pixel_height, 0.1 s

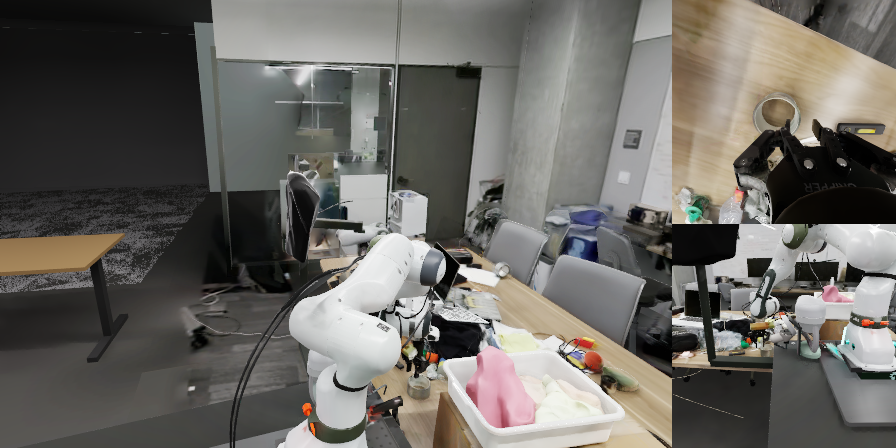R 303 969 1246, -1 100 0, -54 0 84, 40. Camera 1029, 0 28 96, 100 0 0

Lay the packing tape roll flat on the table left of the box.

R412376051499502500500
